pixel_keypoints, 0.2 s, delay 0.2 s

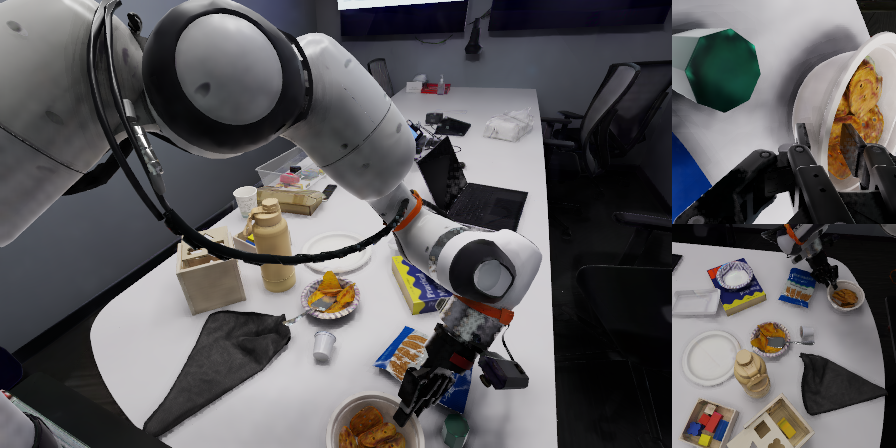R 118 322 551, -51 85 8, -65 -33 -68, 29. Camera 620, -6 -85 -52

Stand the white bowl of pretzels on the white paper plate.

R608700504578785507561788501
